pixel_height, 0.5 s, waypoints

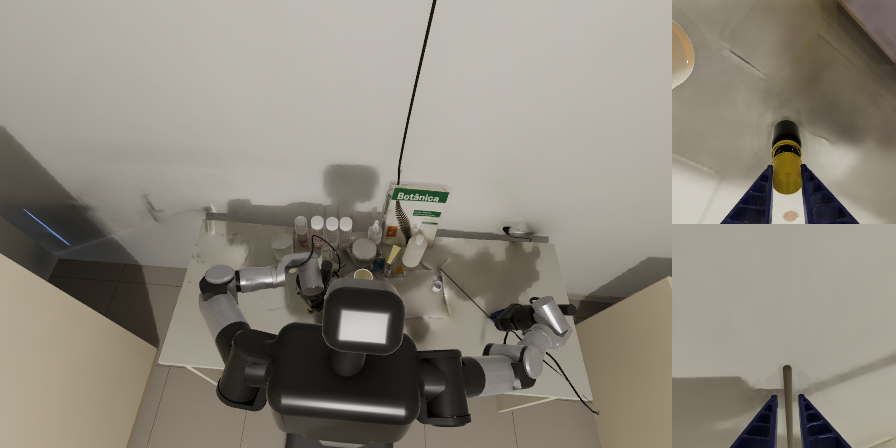R 598 1389 439, -21 94 27, -78 0 -62, 16. L -78 1346 465, 0 100 0, 64 0 -77, 21. Camera 1408, 1 86 52, 100 -1 0

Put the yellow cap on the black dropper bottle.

R491312053498484498510 L310306060500500500479
